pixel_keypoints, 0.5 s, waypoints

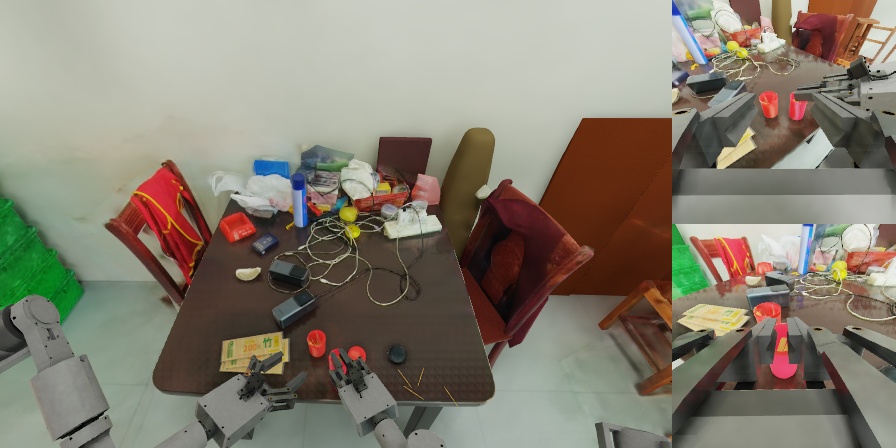R 7 341 820, -39 -25 89, 91 -29 31, 11. L -103 324 722, 57 -14 81, 77 43 -47, 60. Base. Camera 900, 0 -73 -68

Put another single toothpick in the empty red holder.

R525743483497699487511690489 L413760499469733497442696501 B500500500
